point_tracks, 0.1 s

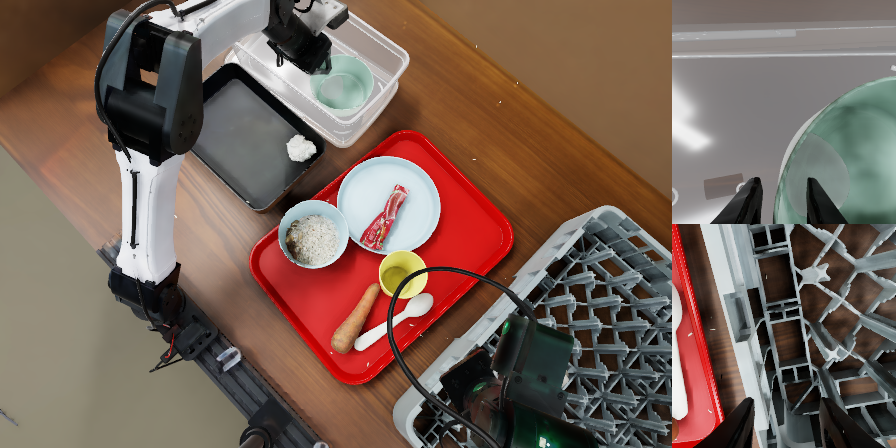R 185 220 585, 13 18 98, 54 81 -22, 33. L -27 -303 835, 42 11 90, 70 59 -40, 23. Camera 772, 1 -27 -96
0: (494.9, 410.1, 0.468)
1: (462.4, 371.5, 0.591)
2: (486.7, 407.0, 0.580)
10: (289.5, 33.6, 0.727)
11: (329.7, 70.2, 0.827)
12: (314.2, 60.0, 0.844)

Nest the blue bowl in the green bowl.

0: (495.0, 410.1, 0.468)
1: (462.4, 371.3, 0.591)
2: (486.8, 407.0, 0.580)
10: (287.7, 20.4, 0.696)
11: (329.8, 60.1, 0.796)
12: (313.3, 49.4, 0.813)
